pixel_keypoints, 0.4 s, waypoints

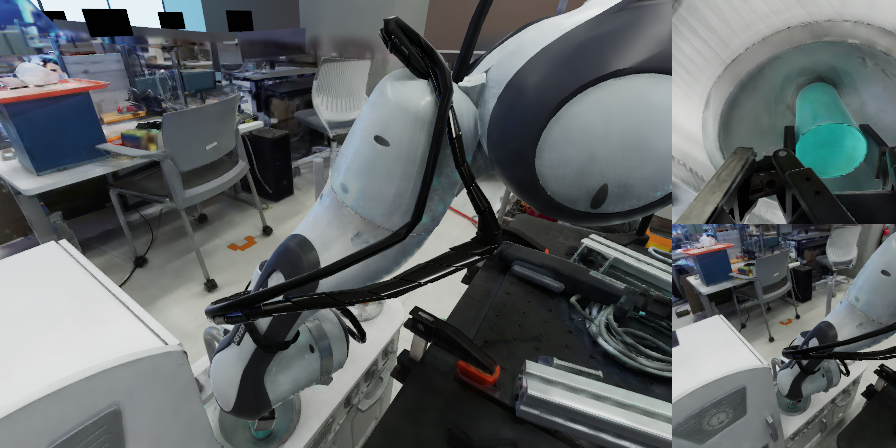R -146 356 648, -20 87 46, 23 50 -84, 49. Camera 642, 0 -86 -52

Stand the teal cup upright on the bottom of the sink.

R431717509425769483424789536
